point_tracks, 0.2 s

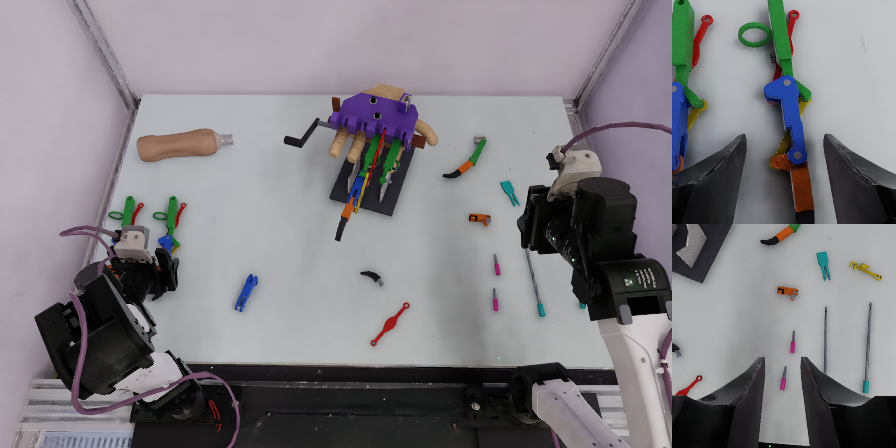R 318 -6 799, -5 -44 90, 100 -7 2, 27. L -371 75 1037, 7 -62 78, 100 4 -6, 62. Camera 958, -1 -51 -86
0: (567.9, 257.6, 0.692)
1: (518.4, 221.4, 0.799)
2: (547.5, 219.4, 0.800)
10: (136.5, 302.6, 0.943)
11: (177.8, 260.9, 1.035)
12: (139.7, 259.0, 1.039)

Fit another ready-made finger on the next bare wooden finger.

0: (567.9, 257.8, 0.692)
1: (518.2, 221.6, 0.799)
2: (547.7, 219.5, 0.800)
10: (135.1, 301.0, 0.941)
11: (178.2, 259.1, 1.029)
12: (139.5, 254.8, 1.033)
